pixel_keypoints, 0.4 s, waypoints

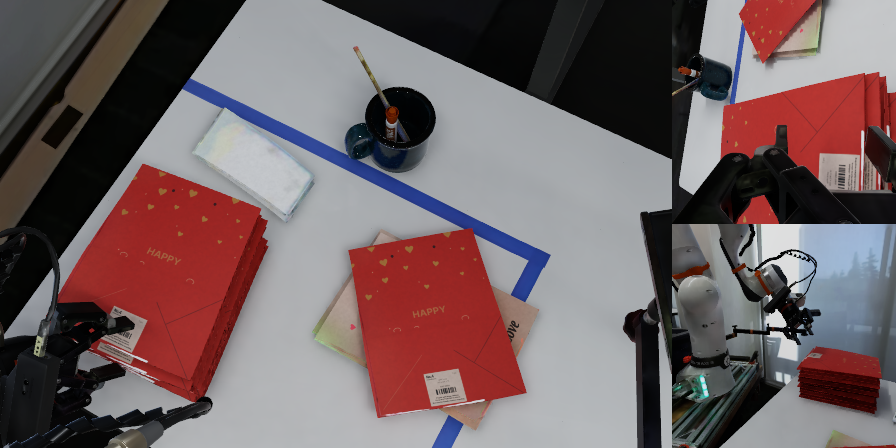R -254 145 1076, 68 -11 73, -25 90 36, 61. Camera 1251, 0 -40 -91

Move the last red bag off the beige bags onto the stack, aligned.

R194731476295652477285735477
